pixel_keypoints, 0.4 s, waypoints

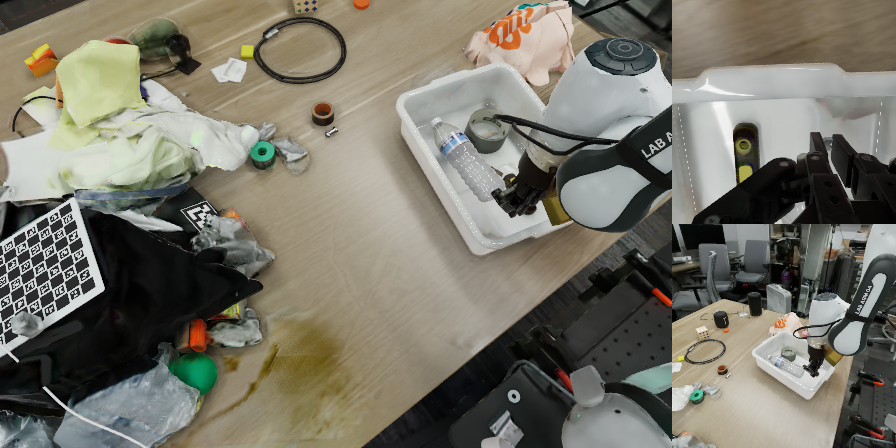R 312 -25 807, 2 47 88, -93 34 -16, 11. Camera 794, 0 -45 -89

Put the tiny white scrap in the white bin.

R690428560671479552661485554
